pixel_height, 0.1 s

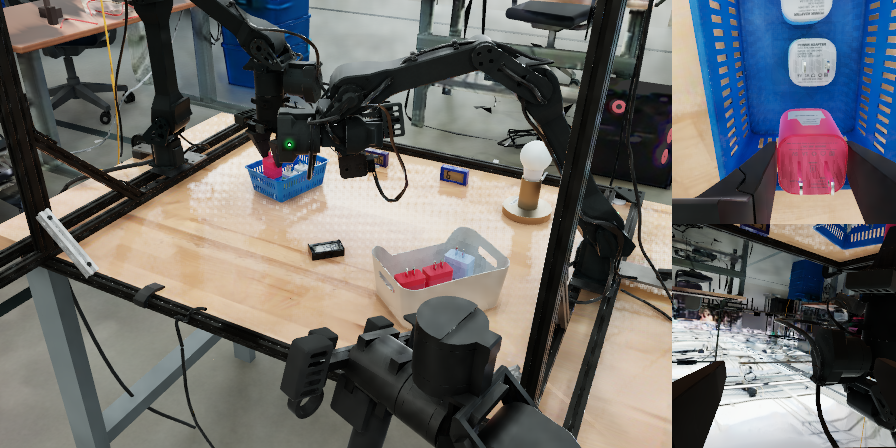R 16 404 1043, -2 27 96, -99 13 -5, 79. L -133 566 1240, 0 100 0, 71 0 -70, 33. Camera 647, 0 50 86, 100 0 0

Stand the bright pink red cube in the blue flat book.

R345121243500500500499 L273165068500499500487
